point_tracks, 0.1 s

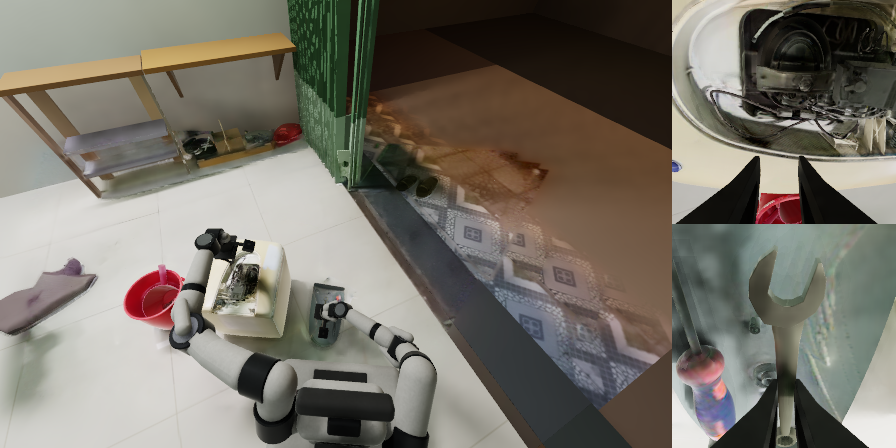R -57 436 1304, -13 40 91, -98 -16 -7, 10. L -417 140 1082, -2 64 77, 2 77 -64, 24. Camera 1347, 2 -63 -78
0: (326.6, 311.6, 1.195)
1: (327.3, 314.5, 1.305)
2: (321.1, 313.7, 1.303)
10: (223.0, 241.4, 0.990)
11: (230.7, 263.7, 1.068)
12: (233.2, 254.3, 1.096)

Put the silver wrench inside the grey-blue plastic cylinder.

0: (326.0, 312.6, 1.204)
1: (325.5, 315.4, 1.314)
2: (321.4, 314.8, 1.312)
10: (223.0, 241.4, 0.990)
11: (230.7, 263.7, 1.068)
12: (233.2, 254.4, 1.096)
